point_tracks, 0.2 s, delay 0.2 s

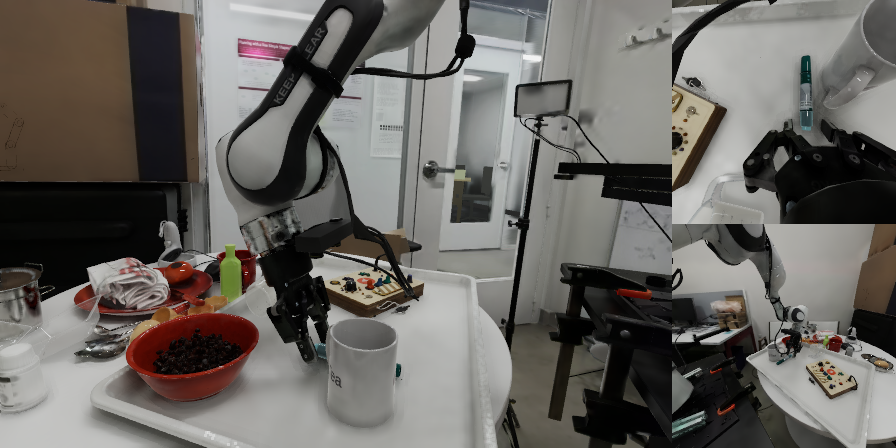R -26 189 532, 37 93 2, -39 17 -91, 50. Camera 307, 3 -98 -19
0: (289.4, 274.9, 0.530)
1: (328.2, 336.9, 0.564)
2: (308.4, 359.6, 0.501)

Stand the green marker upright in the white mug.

0: (291.3, 275.0, 0.529)
1: (322.9, 344.9, 0.540)
2: (317.2, 351.4, 0.522)
